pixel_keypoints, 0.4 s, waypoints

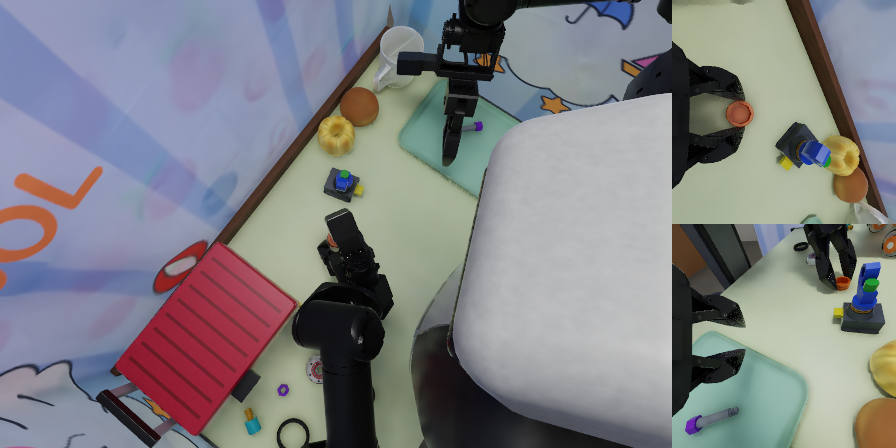R 240 -146 839, 0 72 70, 20 -68 70, 34. L 2 33 869, -22 -32 92, 92 -39 9, 41. Camera 871, 0 -21 -98

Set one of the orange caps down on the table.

R632313506627382545623353524 L514554500510516499490529501
